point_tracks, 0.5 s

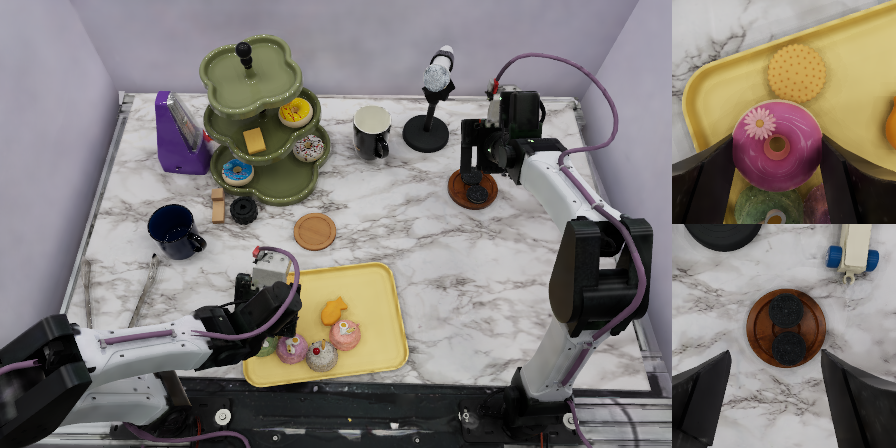R 295 -129 1035, -3 -25 97, 100 -4 2, 74. L -119 159 984, 14 -29 95, 98 16 -9, 64. Camera 955, 0 -51 -86
0: (503.5, 168.6, 0.918)
1: (459.5, 160.8, 1.034)
2: (506.0, 159.2, 1.036)
10: (255.6, 338.5, 0.870)
11: (294.9, 311.1, 0.980)
12: (252.6, 303.3, 0.988)

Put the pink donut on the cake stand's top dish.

0: (503.5, 168.7, 0.919)
1: (459.4, 160.9, 1.033)
2: (505.9, 159.2, 1.036)
10: (254.7, 336.5, 0.859)
11: (284.1, 307.5, 0.971)
12: (262.1, 303.5, 0.975)
